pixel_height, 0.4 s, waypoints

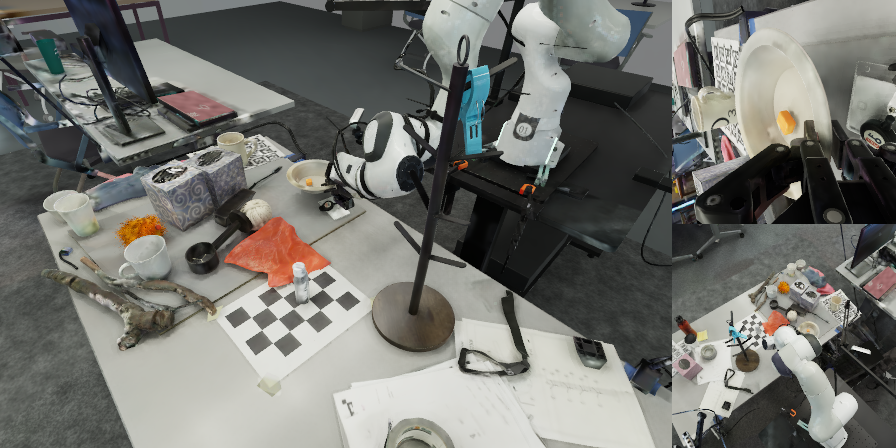R -23 578 861, -49 55 68, 34 84 -43, 14. Camera 657, 0 64 77, 100 0 0

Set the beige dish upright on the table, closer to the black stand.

R384204085500493502501
